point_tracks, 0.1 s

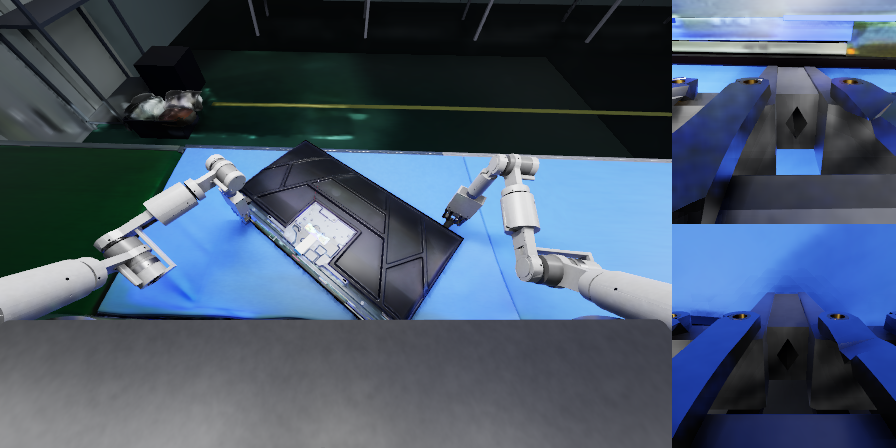R 464 3 954, 0 50 86, 80 51 -30, 0. L -383 -14 965, -11 46 88, 74 63 -23, 0. Base. Camera 841, 0 -51 -86
0: (460.5, 208.6, 0.850)
1: (444.8, 223.5, 0.957)
2: (449.4, 226.0, 0.951)
10: (237.6, 205.7, 0.859)
11: (246.8, 222.1, 0.963)
12: (243.7, 219.1, 0.967)
base: (0.000, 0.000, 0.000)

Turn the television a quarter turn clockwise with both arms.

0: (460.9, 209.5, 0.848)
1: (445.0, 224.3, 0.955)
2: (449.6, 226.8, 0.949)
10: (238.2, 203.9, 0.863)
11: (247.3, 220.4, 0.967)
12: (244.3, 217.4, 0.971)
